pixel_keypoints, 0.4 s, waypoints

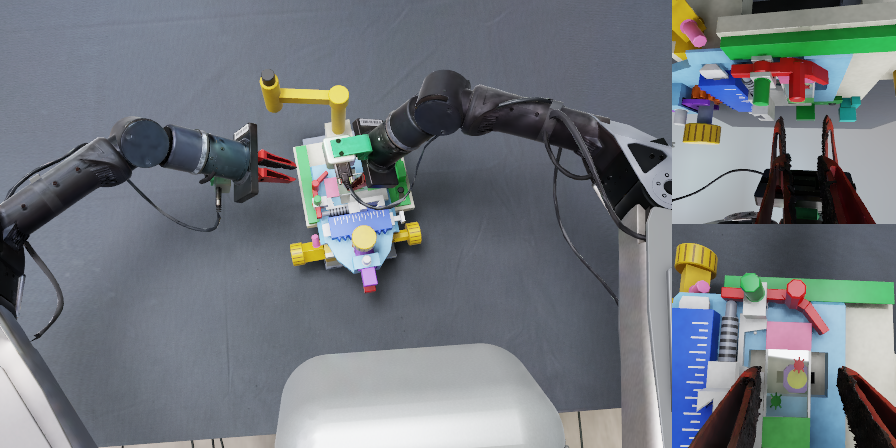R 27 -83 941, -50 32 80, -21 -95 25, 39. L -72 -80 901, 79 13 60, -4 -96 26, 18. Camera 1035, 0 -26 -97

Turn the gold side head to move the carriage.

R560375500521447501513400499 L364525579435527559438551550
